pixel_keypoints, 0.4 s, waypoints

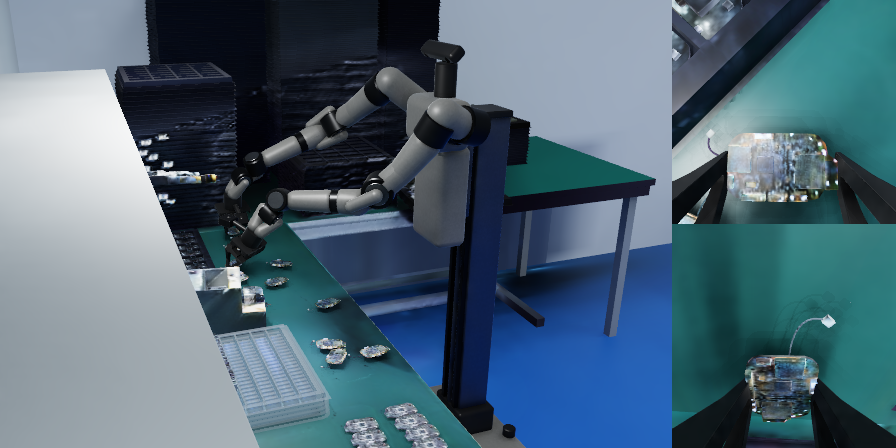R -337 21 2292, -9 85 52, -91 15 -39, 36. L -290 110 2053, -50 68 54, 47 -31 83, 65. Camera 829, 0 -94 -34

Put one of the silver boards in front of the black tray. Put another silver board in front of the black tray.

R398464500403509499391512501 L419517500408552497393564502
